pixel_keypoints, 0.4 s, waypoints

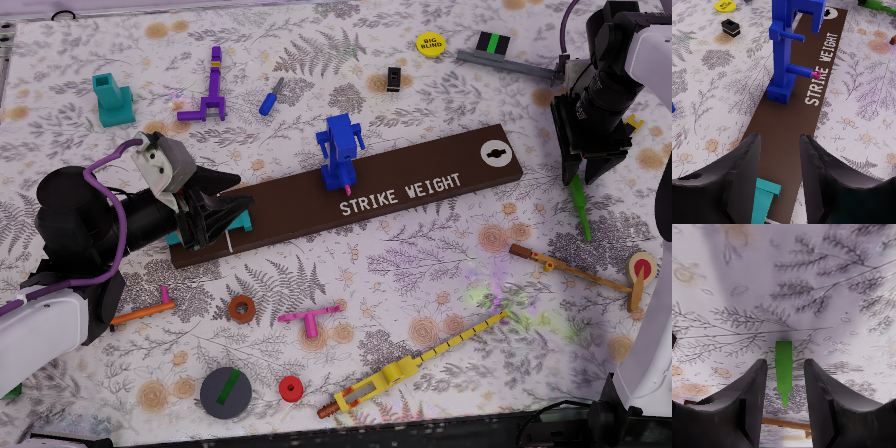R 350 -73 901, 1 41 91, 100 -7 3, 29. L -121 -42 757, 83 -45 33, 55 75 -36, 28. Camera 813, -1 -42 -91

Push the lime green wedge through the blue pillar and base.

R769364509719433508755430508 L311516500412473499391427501
